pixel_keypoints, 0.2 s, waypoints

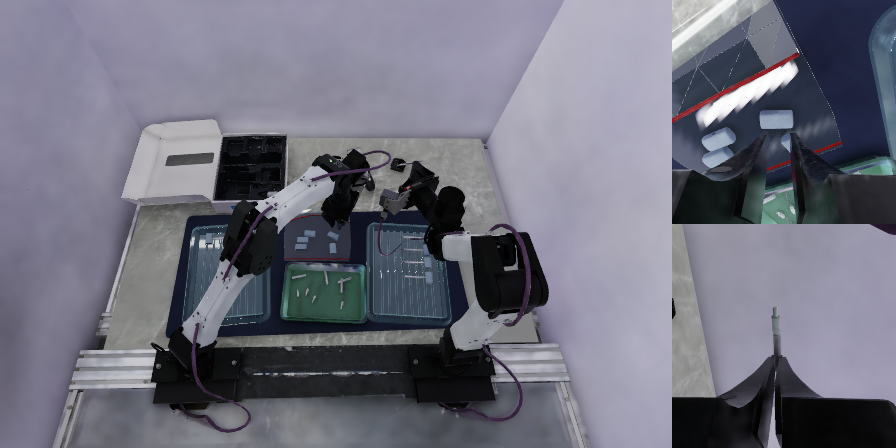R 207 -152 984, -45 -76 47, 3 -54 -84, 4. L 2 -4 1058, 10 33 94, 88 42 -24, 17. Camera 965, 3 -52 -86

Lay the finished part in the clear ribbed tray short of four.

R610460514586416515587410523 L496478501506508499492498500
